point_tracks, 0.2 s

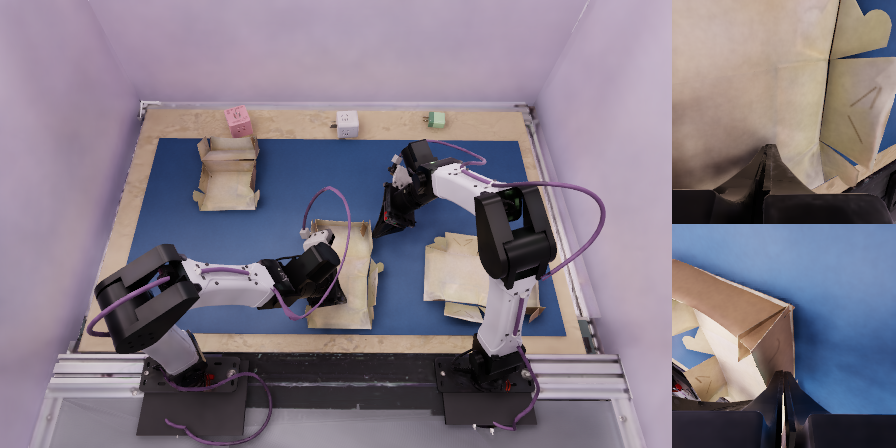R 98 16 1037, -56 36 75, 83 31 47, 0. L 13 165 982, 49 8 87, 86 -21 -46, 0. Camera 959, 0 -48 -88
0: (411.6, 211.6, 0.947)
1: (373.6, 229.6, 1.032)
2: (380.2, 232.1, 1.041)
10: (313.8, 300.7, 0.877)
11: (345.8, 296.3, 0.977)
12: (338.1, 297.5, 0.986)

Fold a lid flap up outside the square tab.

0: (411.0, 212.0, 0.948)
1: (373.1, 230.0, 1.033)
2: (379.7, 232.5, 1.042)
10: (313.0, 301.3, 0.880)
11: (343.5, 297.2, 0.982)
12: (335.7, 298.3, 0.991)
